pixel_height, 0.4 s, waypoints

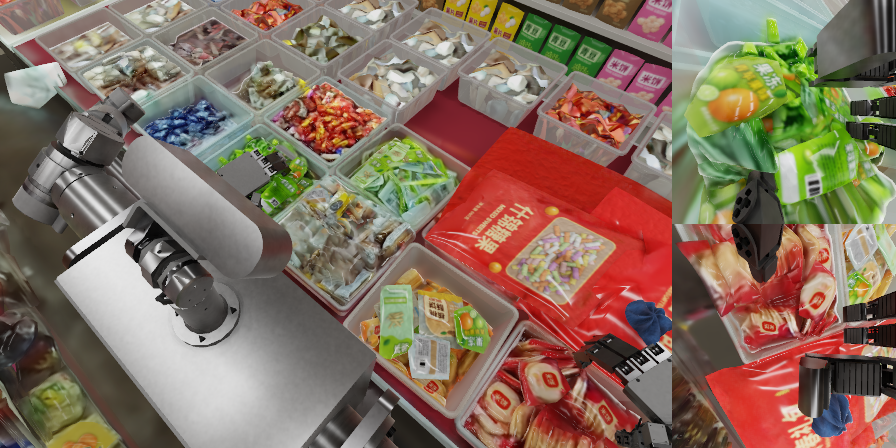R 489 759 127, -1 100 -2, -8 -2 -100, 103, tips -59 -38 150, -92 -154 147, -69 -176 144, -6 -90 65. L -214 917 717, -5 98 17, 36 -14 92, 118, tips -60 51 146, -89 182 129, -68 211 123, -11 105 32. Camera 1009, 0 84 54, 100 0 0

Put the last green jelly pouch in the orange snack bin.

R615399250500499499502t500499500i500501500m500501500r500500500 L262189091505500497501t499500500i499502500m500500500r500500500
